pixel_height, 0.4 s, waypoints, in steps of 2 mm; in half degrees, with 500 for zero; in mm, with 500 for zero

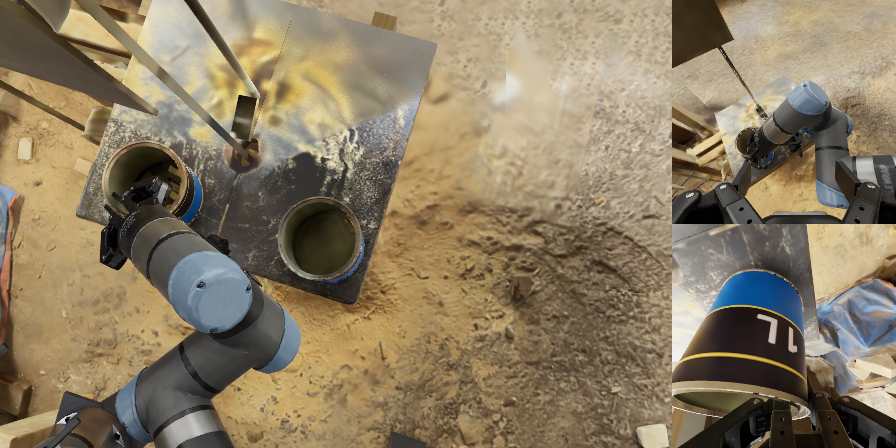R -378 843 22, -65 70 32, -53 -11 -84, 17. L -313 539 -145, 35 82 46, 67 12 -74, 87. Camera 1620, -9 100 0, 100 9 0

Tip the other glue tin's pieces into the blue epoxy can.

R118205393501500501483 L041384540500500500501
